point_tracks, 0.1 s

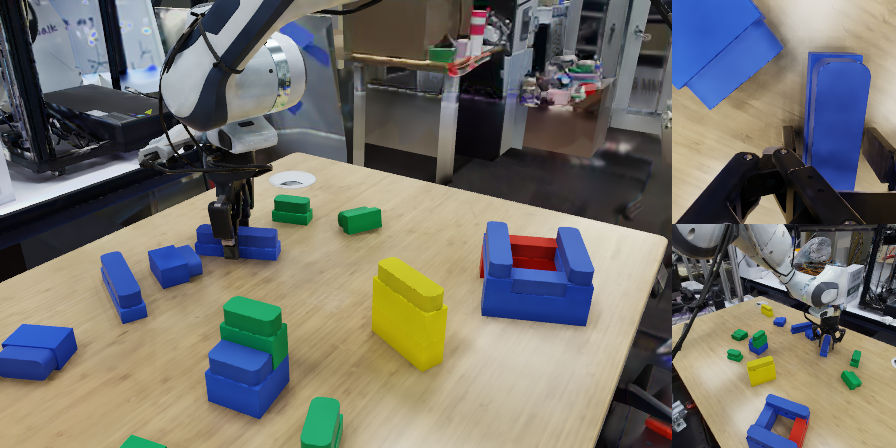R -151 30 893, 0 90 44, 14 -43 89, 54. Camera 432, 0 -90 -44
0: (231.1, 169.9, 0.840)
1: (230.1, 255.0, 0.860)
2: (244.2, 232.7, 0.926)

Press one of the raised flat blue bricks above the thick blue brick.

0: (231.7, 169.5, 0.839)
1: (231.1, 254.3, 0.860)
2: (244.5, 233.2, 0.922)
